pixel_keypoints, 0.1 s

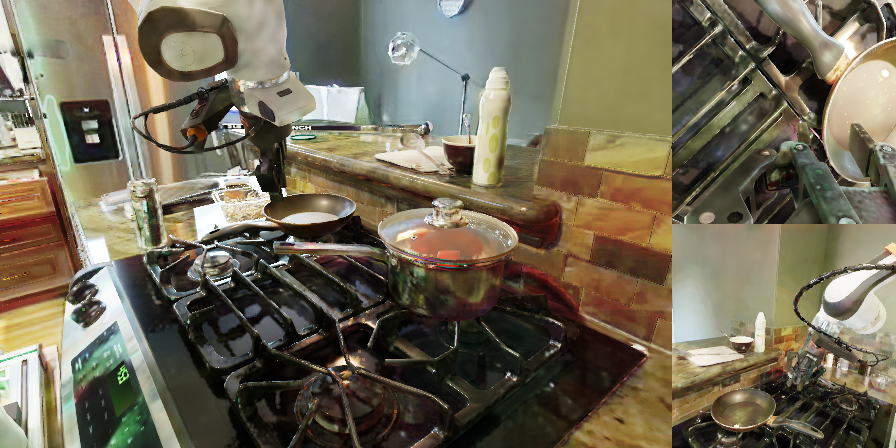R -100 -60 704, 4 71 70, 6 -71 71, 34. Camera 377, -2 -93 -36

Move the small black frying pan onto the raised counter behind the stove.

R436367527446465534451437524
